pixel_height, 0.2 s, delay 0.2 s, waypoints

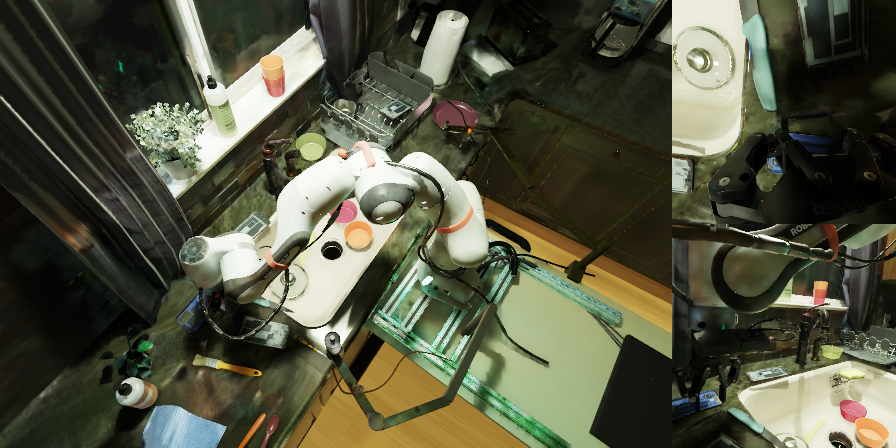R -341 1137 408, -3 100 -1, -43 -2 -90, 53. Camera 1182, 0 85 52, 100 0 0

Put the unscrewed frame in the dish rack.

R243315052501483499535
